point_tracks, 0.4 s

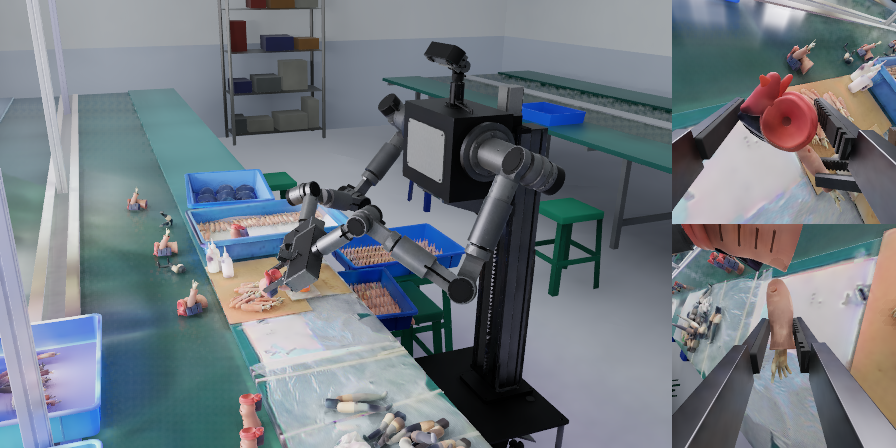R -117 160 1768, -16 84 -51, -53 36 77, 20. L -169 143 1689, -71 45 54, 12 -68 73, 57. Camera 869, 0 -94 -34
0: (300.8, 245.2, 1.829)
1: (295.8, 281.5, 1.753)
2: (288.6, 285.8, 1.783)
10: (302.1, 260.1, 1.624)
11: (273.0, 268.9, 1.717)
12: (267.1, 291.1, 1.661)

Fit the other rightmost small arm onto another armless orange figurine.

0: (297.6, 249.7, 1.849)
1: (293.6, 282.7, 1.764)
2: (290.1, 286.2, 1.778)
10: (304.0, 267.2, 1.626)
11: (273.6, 272.3, 1.712)
12: (269.2, 283.5, 1.690)
